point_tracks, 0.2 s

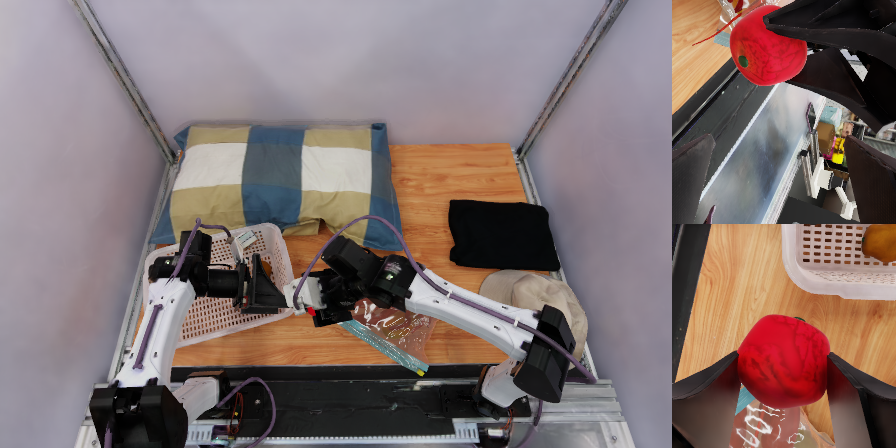R -33 172 828, -68 40 62, -27 -92 30, 58. L -120 166 797, 92 11 37, 39 -33 -86, 91. Camera 985, -1 -50 -87
0: (360.4, 286.7, 0.754)
1: (325.5, 321.1, 0.817)
2: (316.1, 285.8, 0.840)
10: (218.5, 301.6, 0.752)
11: (285.4, 299.4, 0.749)
12: (271.8, 307.4, 0.845)

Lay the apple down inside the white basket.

0: (364.4, 294.4, 0.729)
1: (319.2, 321.5, 0.787)
2: (314.3, 285.7, 0.805)
10: (221.5, 303.9, 0.749)
11: (288.3, 302.9, 0.741)
12: (275.8, 306.6, 0.840)
